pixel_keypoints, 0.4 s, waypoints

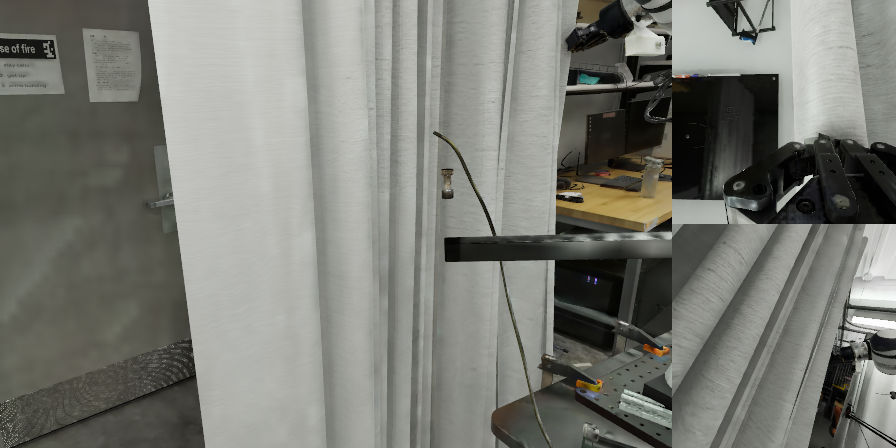R 535 -404 1197, -52 28 81, -80 18 -57, 6. Camera 548, 0 -95 -30

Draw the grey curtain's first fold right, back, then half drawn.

R758198452707244448704244449
